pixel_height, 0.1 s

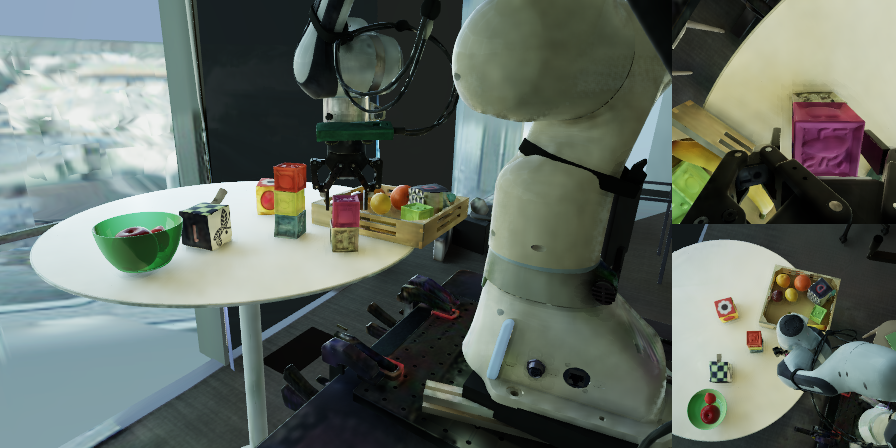R 20 234 830, 0 100 0, -100 0 -4, 71. Camera 325, 0 31 95, 100 0 0

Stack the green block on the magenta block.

R346200106500506500499
